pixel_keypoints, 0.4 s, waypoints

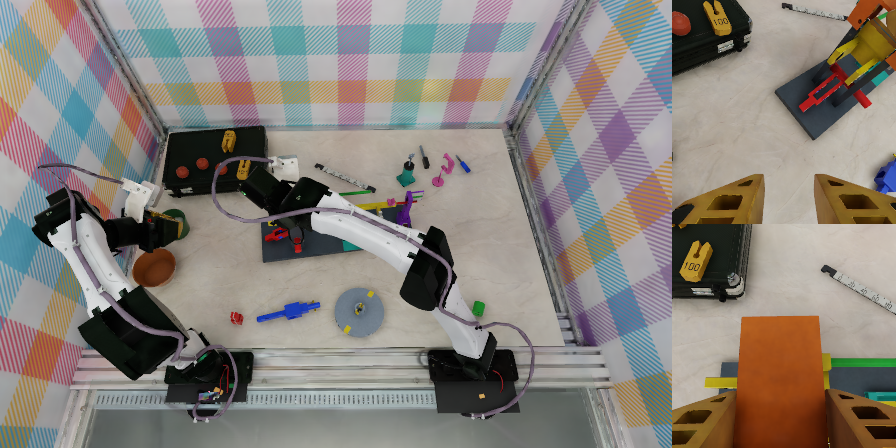R -108 -65 902, -10 -25 96, 99 -14 6, 42. L -349 0 836, 55 -15 82, 82 30 -49, 24. Camera 960, -1 -50 -87

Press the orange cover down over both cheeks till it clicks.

R453476504450461505458460502 L285514499347506498332494501
